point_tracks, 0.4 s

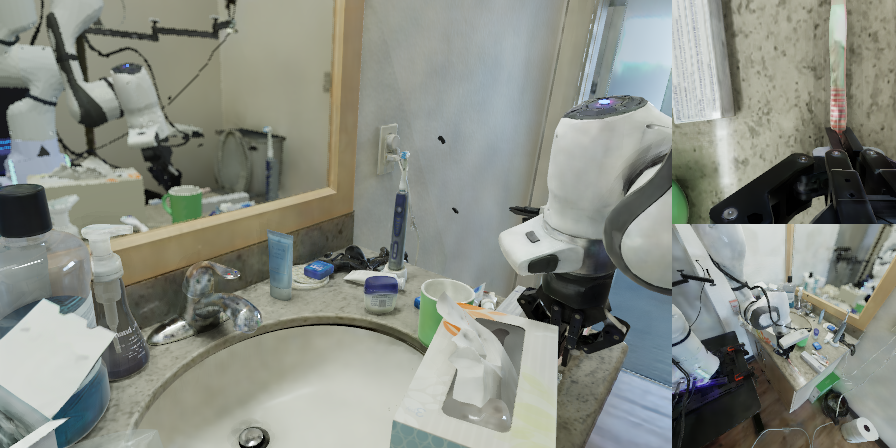R 310 177 612, 14 85 51, 72 27 -64, 7. Camera 386, 4 -94 -33
0: (575.1, 285.3, 0.551)
1: (553.5, 349.6, 0.621)
2: (574.0, 358.5, 0.604)

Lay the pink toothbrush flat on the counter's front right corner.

0: (574.4, 292.0, 0.562)
1: (557.1, 355.7, 0.630)
2: (572.2, 362.3, 0.617)
